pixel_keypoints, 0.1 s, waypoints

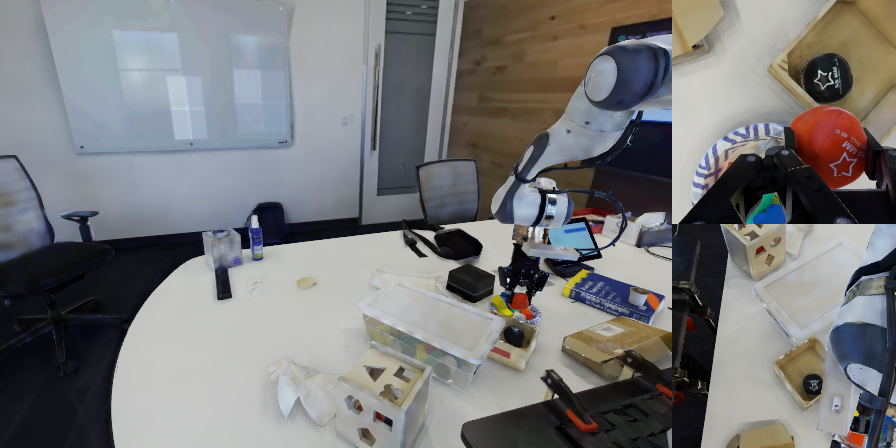R 522 219 1014, -10 99 10, -99 -10 -7, 49. Camera 662, 1 -94 -35

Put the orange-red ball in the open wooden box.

R691560458683625450672620461
